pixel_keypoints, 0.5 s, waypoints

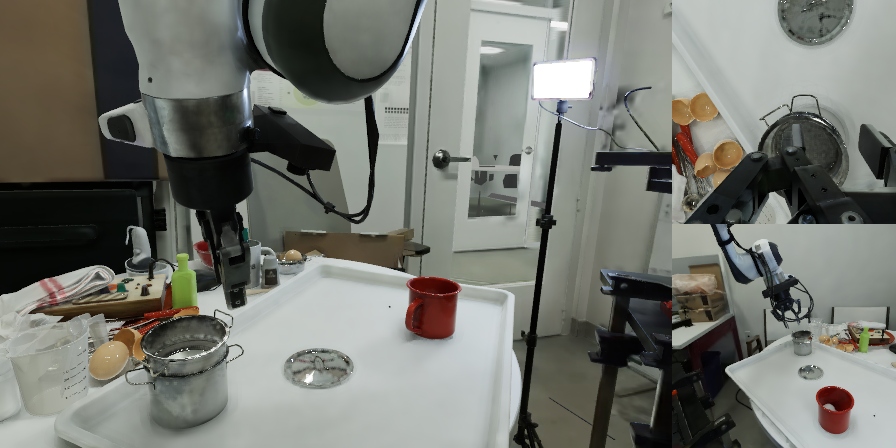R -117 69 448, 0 85 52, 45 47 -76, 45. Camera 323, 1 -98 -20

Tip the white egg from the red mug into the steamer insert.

R501518770518592736550613773
